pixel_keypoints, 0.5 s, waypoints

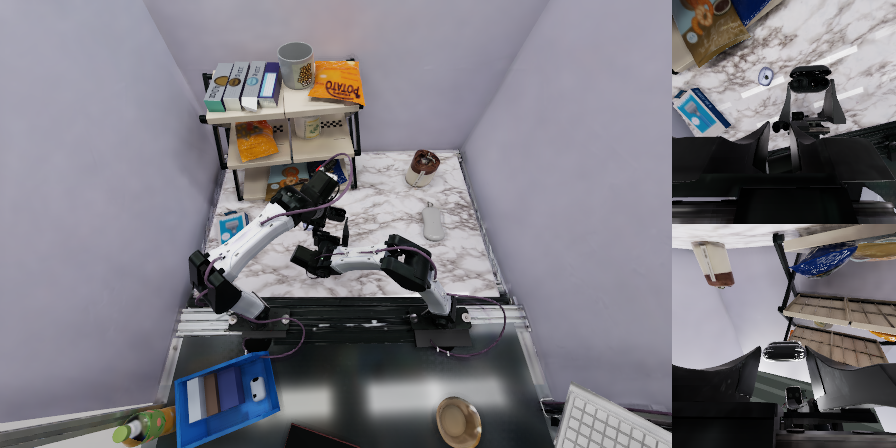R -3 -13 929, 24 -73 64, -97 -21 13, 69. L -61 -18 855, 12 -7 99, 95 31 -9, 27. Camera 964, 0 -49 -87

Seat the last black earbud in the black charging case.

R490535500505497503493493497 L498495510511477498499473497
